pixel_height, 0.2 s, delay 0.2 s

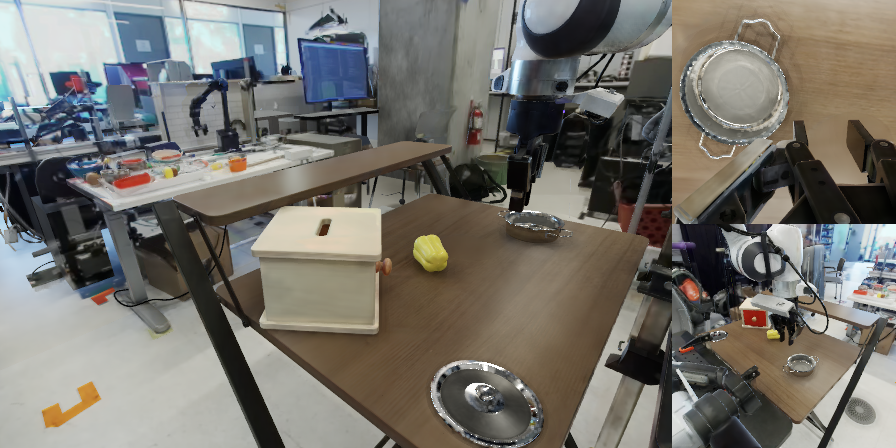R 303 201 570, 0 100 2, -62 1 -78, 36. Camera 287, -1 37 93, 100 4 0

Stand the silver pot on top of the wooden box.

R528216051498507499501
